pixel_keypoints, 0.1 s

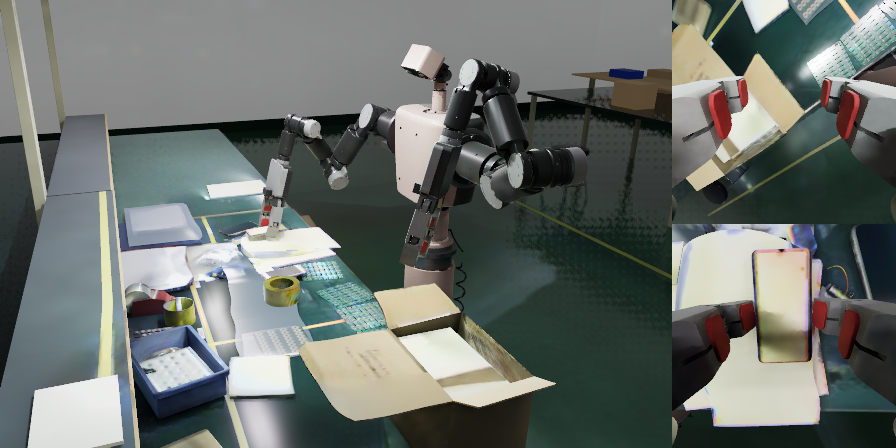R -257 27 2319, -24 94 25, -35 -32 88, 69. L 177 72 1407, -26 94 23, 36 -13 93, 105. Camera 865, 0 -94 -34

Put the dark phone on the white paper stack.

R438466500434517502429506498 L593473500584540502571556498
